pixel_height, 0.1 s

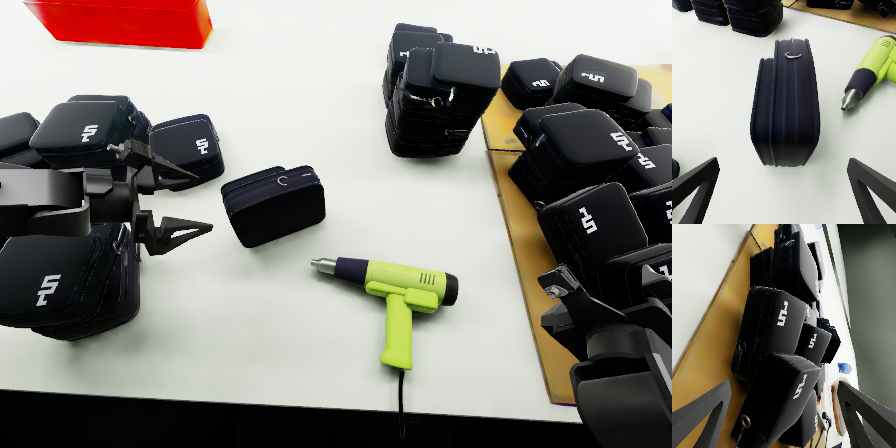R 349 370 117, 51 38 77, 48 -87 11, 85. L -221 400 267, 77 53 35, 42 0 -91, 99. Base. Camera 547, 0 87 50, 100 0 0

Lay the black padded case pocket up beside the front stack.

R621307161514525507511 L198203147500500500501 B500500500
